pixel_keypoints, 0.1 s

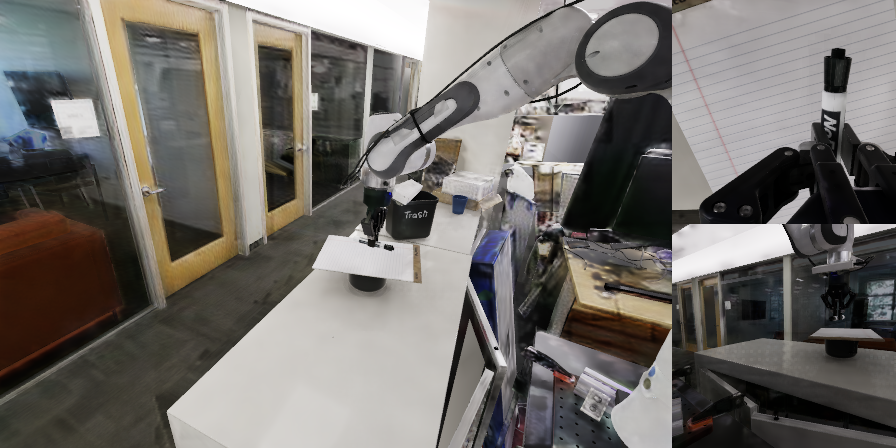R 105 49 926, -4 92 39, -48 32 -81, 16. Camera 565, 3 -92 -40

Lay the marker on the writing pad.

R536475528535531520533534535
